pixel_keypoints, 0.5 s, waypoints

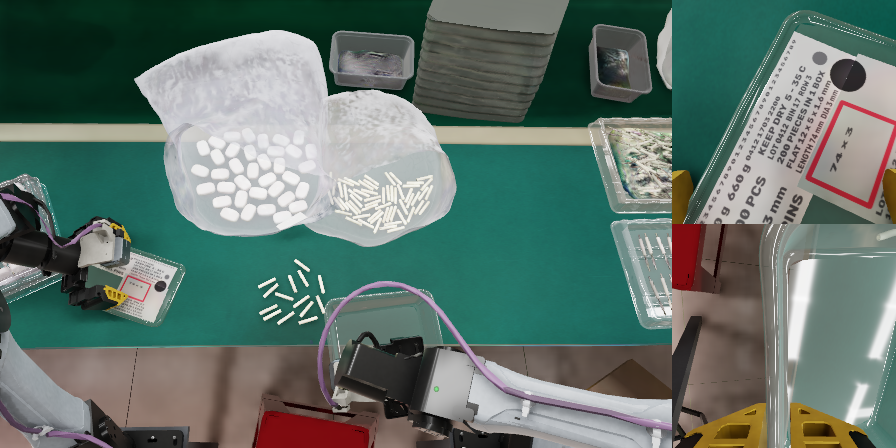R 83 215 764, -10 10 99, -12 -99 9, 7. L -375 78 886, 60 26 76, 12 91 -41, 93. Camera 869, 3 -40 -91

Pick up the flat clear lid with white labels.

R529796477520761484518739481 L210580477278649475280559486
